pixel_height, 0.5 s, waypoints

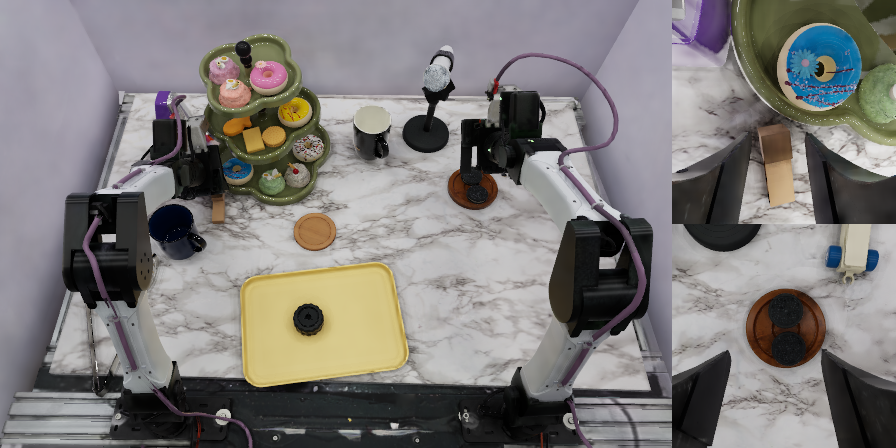R 298 823 639, -3 71 71, 100 0 4, 75. L -260 916 639, 19 76 62, 97 -24 -1, 44. Camera 955, 0 86 51, 100 0 0

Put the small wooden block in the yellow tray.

R483160131500500500499 L216191028499501500500
